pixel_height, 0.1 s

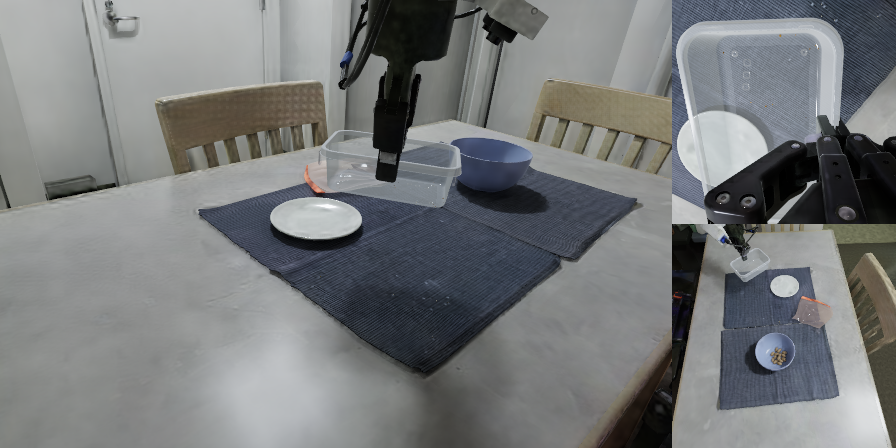R 62 157 438, -2 100 9, -23 8 -97, 5. Camera 314, 2 46 89, 100 -5 0

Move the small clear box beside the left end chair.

R355172155501511495495
